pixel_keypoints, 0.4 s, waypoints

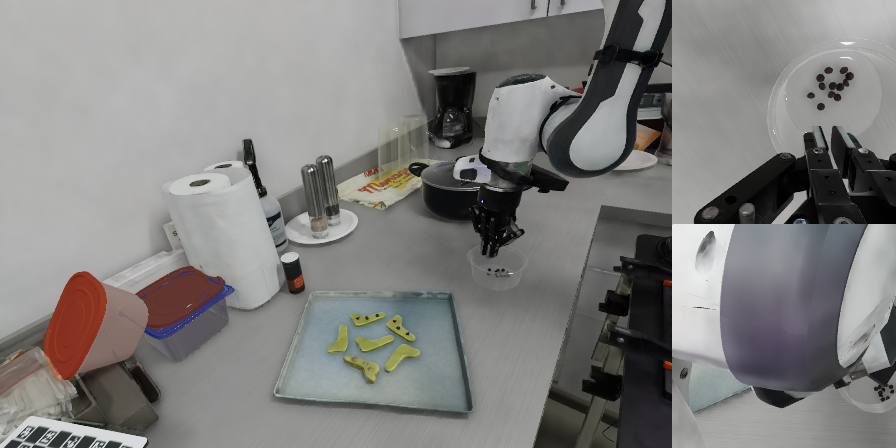R 323 58 723, 8 85 52, 35 46 -82, 12. Camera 488, -13 -88 -45

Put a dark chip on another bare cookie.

R662496547647564529656574537
